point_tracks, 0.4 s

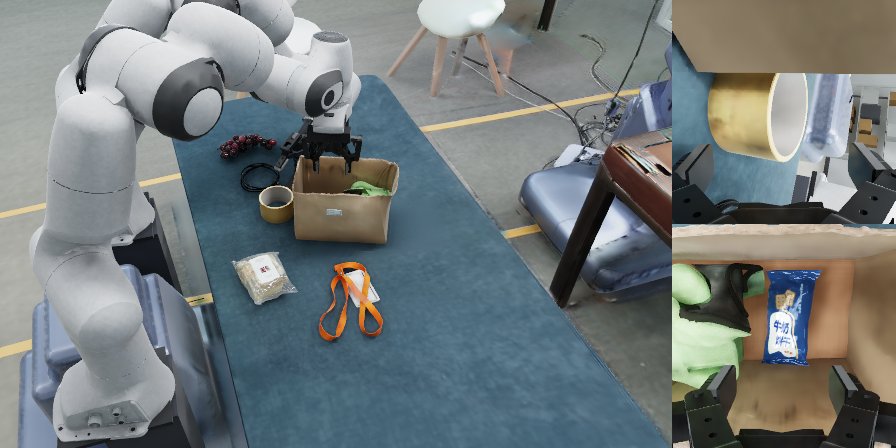R -9 -132 1357, 1 71 70, -100 -5 6, 60. L -131 -119 1473, -52 82 -24, -25 -41 -88, 85. Camera 1020, 0 -71 -70
0: (331.8, 125.4, 1.273)
1: (349.2, 168.7, 1.354)
2: (315.5, 167.1, 1.359)
10: (309.7, 140.3, 1.502)
11: (277.7, 167.0, 1.427)
12: (291.2, 186.8, 1.519)

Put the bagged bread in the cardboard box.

0: (335.1, 107.9, 1.218)
1: (353.0, 154.2, 1.300)
2: (317.7, 152.6, 1.305)
10: (308.9, 121.2, 1.470)
11: (277.1, 151.6, 1.404)
12: (295.1, 170.5, 1.494)
